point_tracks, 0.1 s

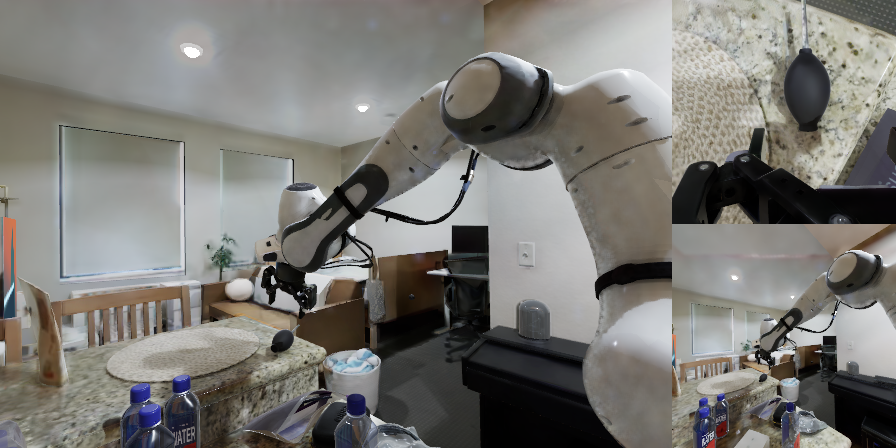R -129 223 852, -16 89 43, 89 32 -33, 87. Camera 458, -1 -100 1
0: (290.7, 271.8, 0.801)
1: (269.3, 301.8, 0.870)
2: (303.9, 318.4, 0.835)

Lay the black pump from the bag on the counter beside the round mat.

0: (290.9, 271.8, 0.800)
1: (269.3, 301.9, 0.870)
2: (304.1, 318.5, 0.834)
